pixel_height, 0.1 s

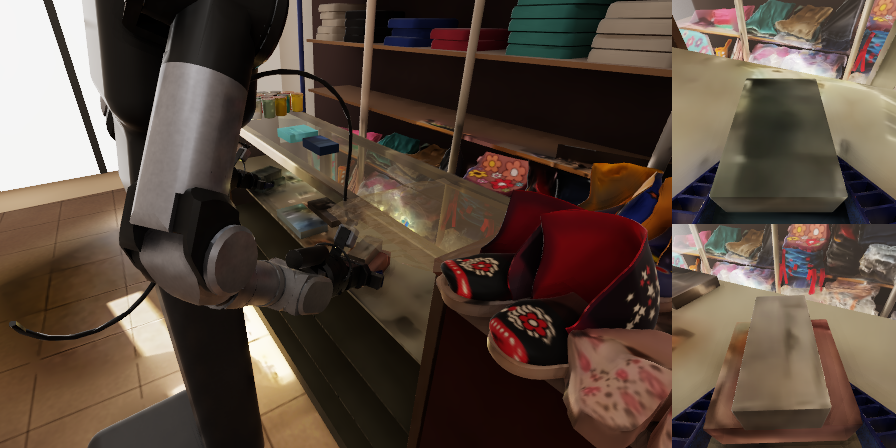R 65 525 733, 47 34 81, 87 0 -50, 96. L -269 526 1264, 56 35 75, 80 0 -60, 86. Camera 553, 0 49 87, 100 0 0

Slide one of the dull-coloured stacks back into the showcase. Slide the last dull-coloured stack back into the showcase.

R364268028500502500459 L265183028501504500459
